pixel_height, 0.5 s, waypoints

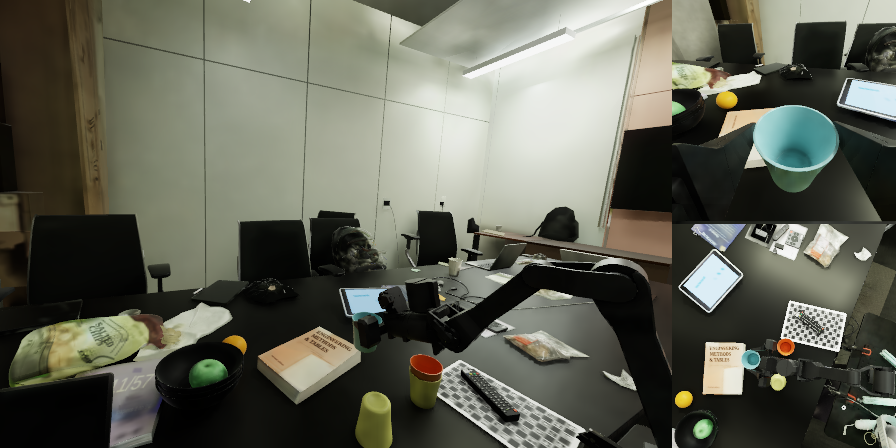R 102 333 669, -61 29 73, 77 -1 64, 73. Camera 518, 1 13 99, 100 -6 0

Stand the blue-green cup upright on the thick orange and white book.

R324326140500488500481
